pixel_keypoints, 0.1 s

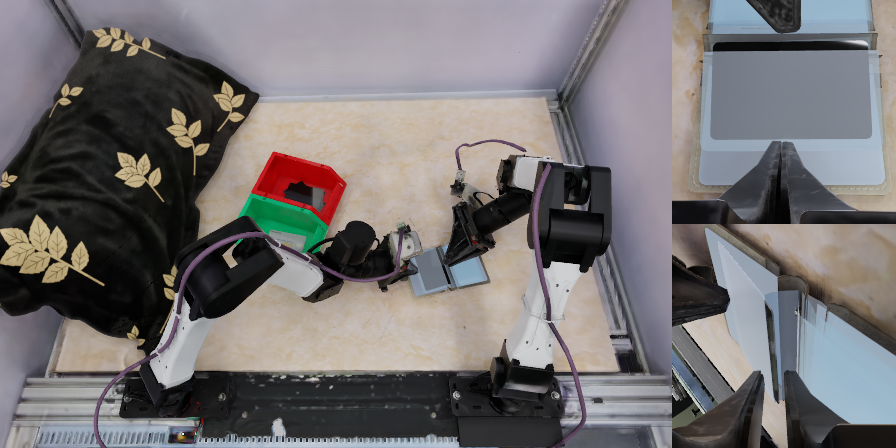R 239 71 1011, -71 48 52, 68 26 69, 12. L 163 95 1009, 92 -2 38, 22 84 -49, 0. Camera 953, -4 -49 -87

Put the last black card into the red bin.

R665509496611545498617550494 L526573501578577501575560504
